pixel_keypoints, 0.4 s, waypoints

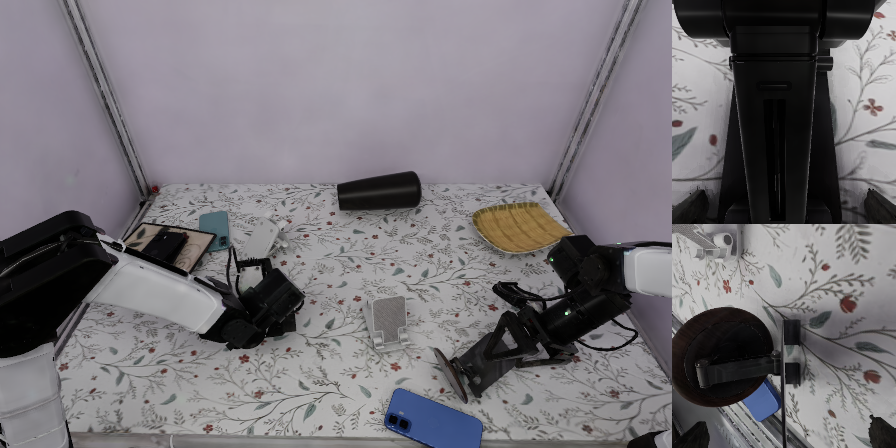R 280 218 652, -62 64 45, 75 32 58, 94. L -152 179 799, -9 9 99, 99 -10 10, 94. Camera 668, -1 -76 -65

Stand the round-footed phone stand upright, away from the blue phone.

R731636506646684507682696512 L407633417451623426387626433
